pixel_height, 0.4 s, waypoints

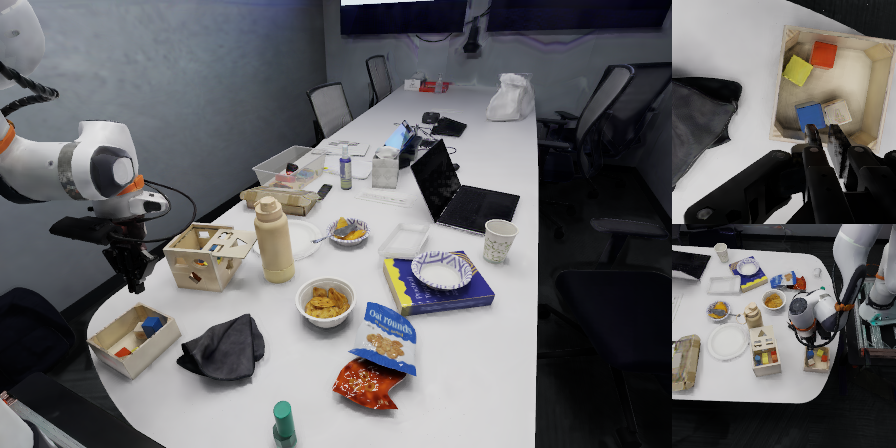R -458 480 536, -6 97 -23, -94 2 34, 12. Camera 649, -2 53 85, 100 4 0

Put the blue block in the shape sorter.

R138297136516476500530
